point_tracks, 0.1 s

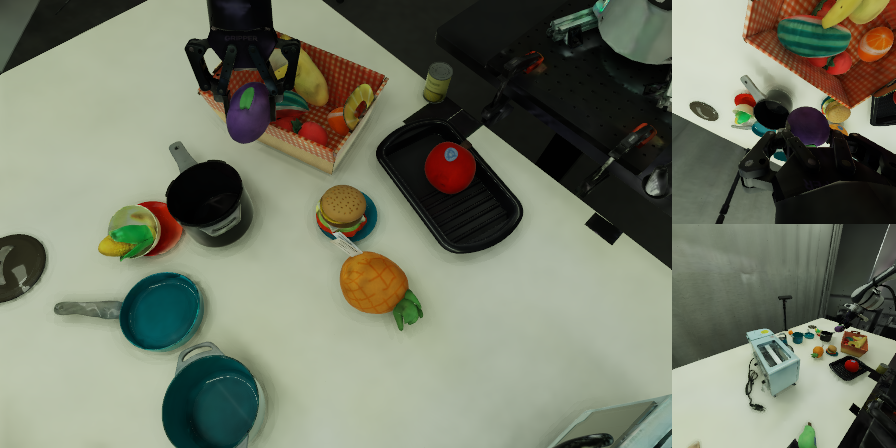R -115 -151 611, -2 78 62, 100 -1 5, 55. Camera 650, 0 -45 -89
0: (241.5, 19.1, 0.536)
1: (223.1, 113.2, 0.609)
2: (278.8, 113.2, 0.613)

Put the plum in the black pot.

0: (210.1, 39.4, 0.521)
1: (207.4, 131.1, 0.597)
2: (233.2, 133.7, 0.597)
